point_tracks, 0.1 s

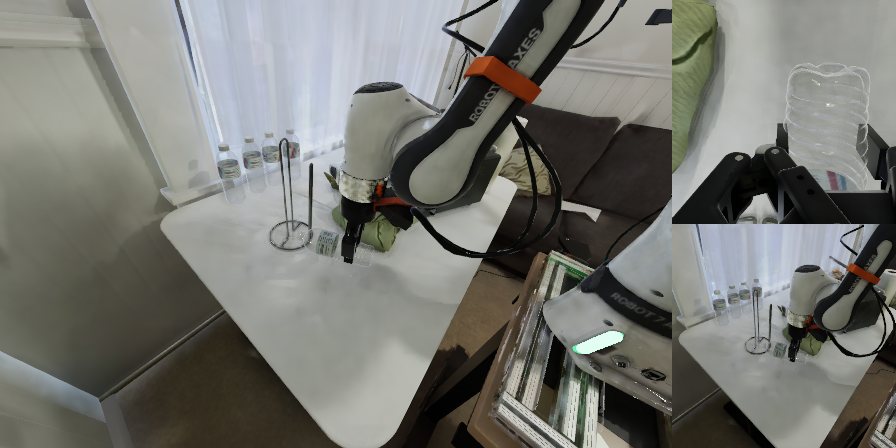R 38 65 548, -7 76 64, -30 60 -74, 54. Camera 457, 6 -77 -63
0: (358.4, 211.1, 0.471)
1: (355.5, 240.9, 0.576)
2: (348.0, 262.1, 0.521)

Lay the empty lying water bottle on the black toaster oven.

0: (366.3, 208.9, 0.458)
1: (360.5, 245.9, 0.546)
2: (357.5, 255.8, 0.521)
